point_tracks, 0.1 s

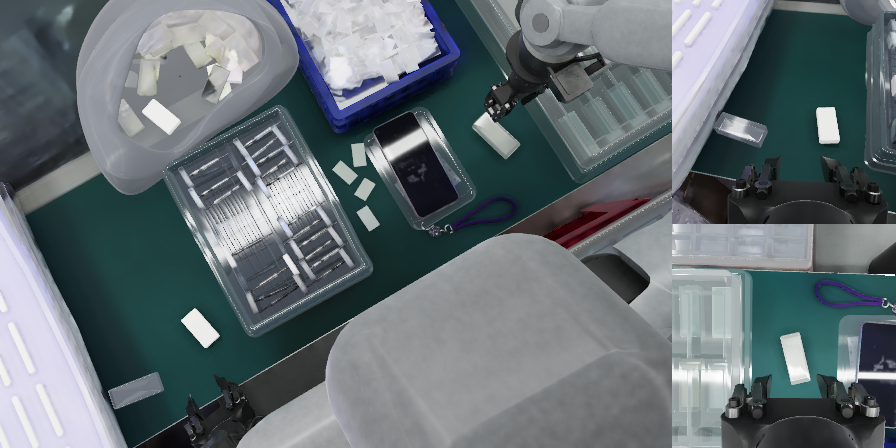R 263 -173 1267, 1 22 98, -85 52 -11, 53. L -194 245 1236, -38 -32 87, 77 -63 10, 47. Camera 1336, 0 -16 -99
0: (526.3, 78.8, 1.150)
1: (529.2, 97.6, 1.271)
2: (489.5, 122.0, 1.263)
10: (226.2, 433.1, 1.132)
11: (222.4, 374.8, 1.239)
12: (187.0, 404.4, 1.233)

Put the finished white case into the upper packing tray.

0: (520.6, 90.9, 1.155)
1: (520.5, 100.9, 1.278)
2: (486.7, 132.2, 1.269)
10: (226.4, 433.7, 1.132)
11: (222.0, 375.8, 1.240)
12: (187.5, 405.1, 1.233)
